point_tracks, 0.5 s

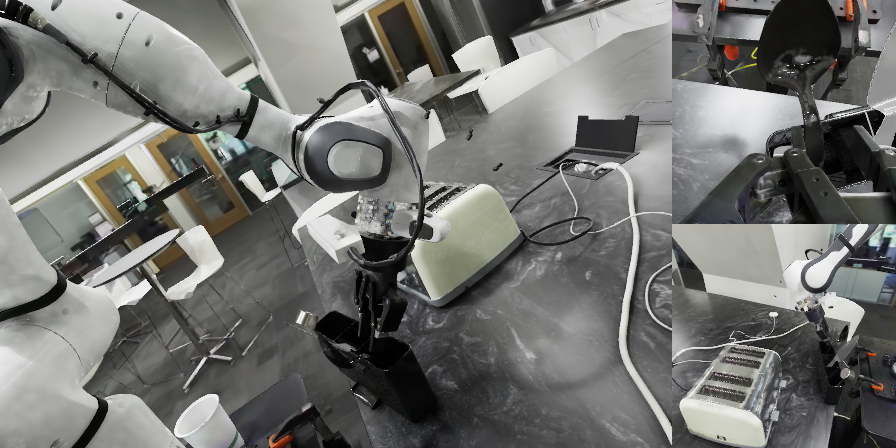R 53 172 643, -10 97 22, -32 -24 91, 39. Camera 505, -49 -82 -30
0: (380.9, 261.9, 0.616)
1: (379.1, 346.5, 0.616)
2: (363.5, 327.4, 0.670)

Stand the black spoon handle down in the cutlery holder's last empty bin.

0: (366.6, 214.4, 0.595)
1: (366.7, 304.3, 0.588)
2: (347.8, 284.0, 0.656)
